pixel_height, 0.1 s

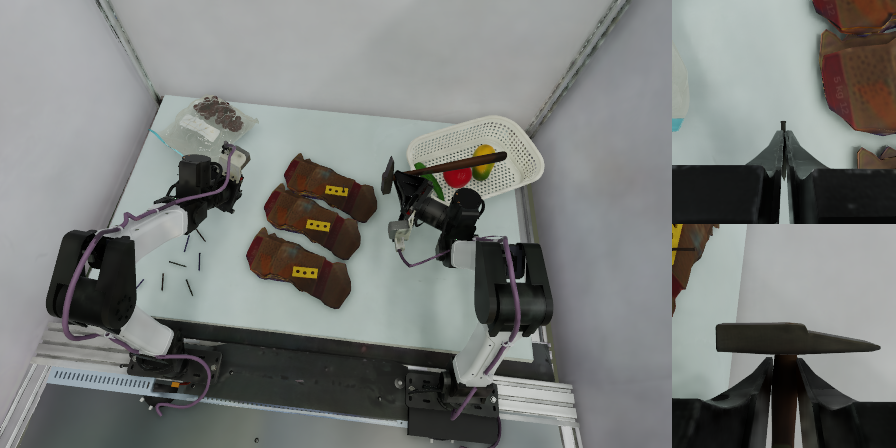R 164 787 528, -81 8 58, -5 -100 6, 20. L -233 861 533, 36 61 70, 85 9 -52, 2. Camera 955, 2 89 46, 100 -2 0

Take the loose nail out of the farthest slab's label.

R398180168500500500480 L231205057493507500498
